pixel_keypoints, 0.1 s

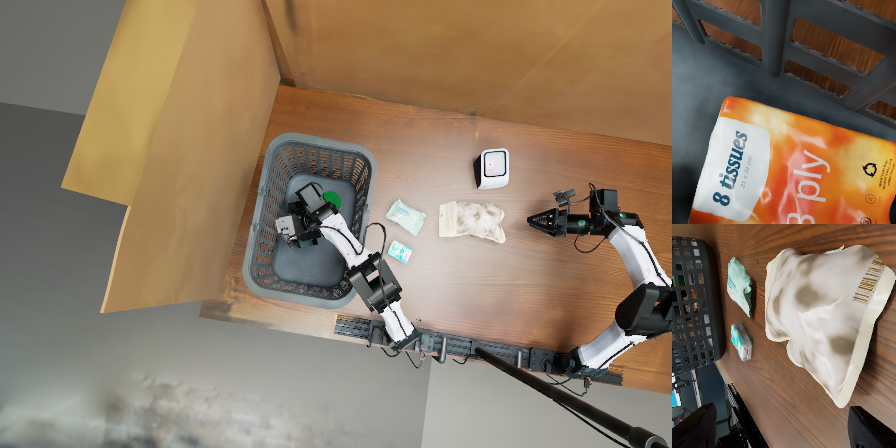R 593 -6 1210, -86 -5 51, 49 21 84, 60. L -133 14 1276, -56 24 79, -28 -96 9, 97. Camera 1315, 0 -14 -99

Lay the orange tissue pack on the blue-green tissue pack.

R742500500695493497697501503 L478493501455483501463531501
